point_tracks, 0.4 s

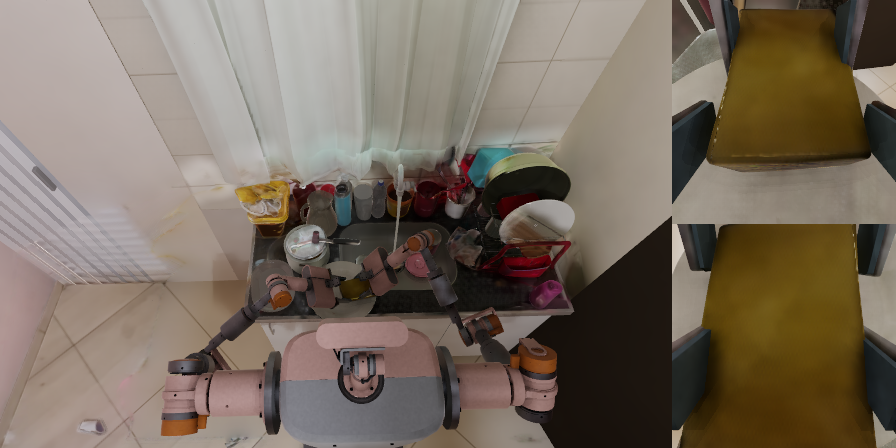R 82 227 1415, -57 57 59, -26 -81 53, 64. L 30 234 1403, 76 20 62, 23 81 -54, 77. Camera 1504, -3 -55 -84
0: (380.6, 270.8, 1.344)
1: (362.5, 298.2, 1.393)
2: (355.7, 277.3, 1.437)
10: (317.8, 286.7, 1.328)
11: (347.9, 302.6, 1.377)
12: (341.3, 277.8, 1.429)

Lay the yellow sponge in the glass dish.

0: (380.6, 270.8, 1.344)
1: (361.7, 295.6, 1.398)
2: (356.5, 279.8, 1.431)
10: (319.5, 287.6, 1.336)
11: (348.2, 299.0, 1.393)
12: (343.8, 282.8, 1.427)
